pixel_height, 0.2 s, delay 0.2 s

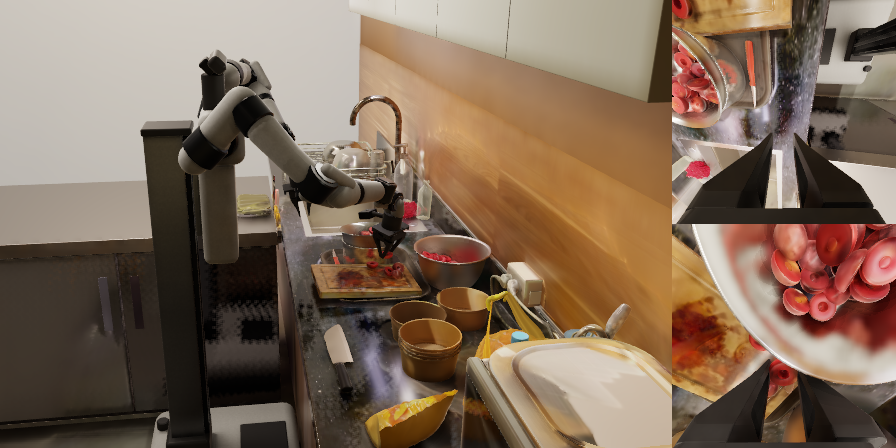R 147 767 1854, -14 98 15, 66 -3 75, 31. L -99 687 1984, 13 99 3, -98 13 -15, 24. Camera 846, 0 34 94, 100 0 0

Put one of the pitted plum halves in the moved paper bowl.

R386251084499501500499 L304212159500500500499
